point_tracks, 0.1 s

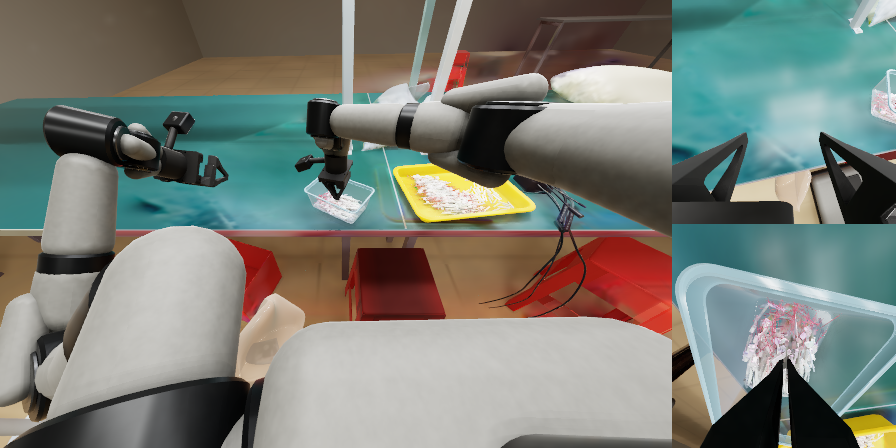R 2 -82 612, 2 69 73, 30 -70 65, 5. L -318 -123 528, 15 -2 99, 98 13 -15, 89. Base. Camera 424, -2 -69 -72
0: (336.0, 157.6, 0.524)
1: (335.5, 198.3, 0.604)
2: (338.1, 193.1, 0.620)
10: (161.3, 161.5, 0.409)
11: (227.8, 176.7, 0.520)
12: (188.8, 172.5, 0.536)
base: (0.000, 0.000, 0.000)

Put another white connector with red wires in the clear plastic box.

0: (335.9, 157.6, 0.524)
1: (334.7, 199.9, 0.599)
2: (338.8, 191.5, 0.625)
10: (161.3, 161.6, 0.410)
11: (227.8, 176.8, 0.520)
12: (188.9, 172.5, 0.536)
